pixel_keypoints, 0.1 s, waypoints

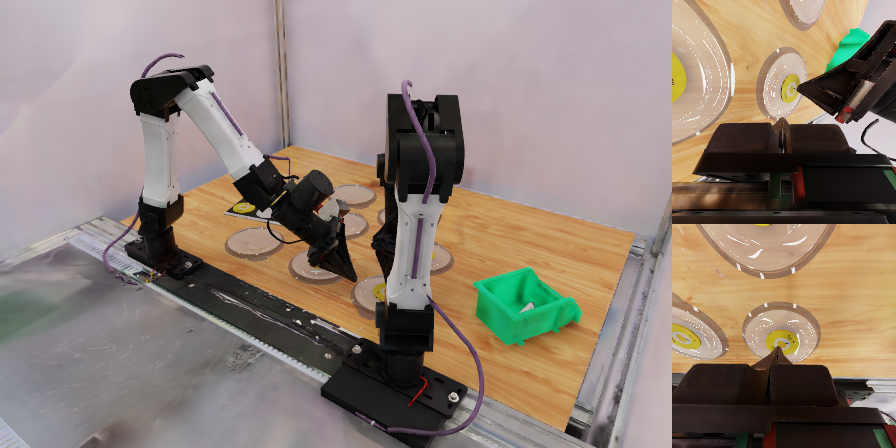R 110 103 1000, 8 78 63, 80 33 -51, 0. L 31 98 987, 75 58 33, 65 -52 -56, 0. Camera 621, 0 -87 -49

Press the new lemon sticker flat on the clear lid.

R554508500549572502559580498 L470522501519570500512577500
